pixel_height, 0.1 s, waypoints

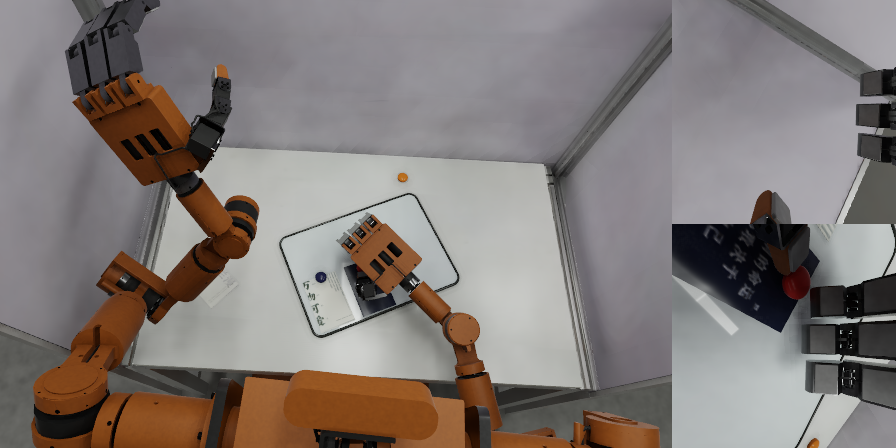R 91 1184 436, 7 99 8, -13 9 -99, 28, tips -133 -55 129, -132 -92 124, -104 -116 123, -83 -142 112. L -212 576 544, 33 37 87, -89 -18 41, 100, tips -132 47 138, -192 158 118, -169 189 118, -140 213 106. Camera 1214, 2 91 42, 100 -2 0

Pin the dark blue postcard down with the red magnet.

R361266028500501501498t500500500i500500500m499499500r499499500 L192064638500499500499t500501499i500500500m501499501r501500500
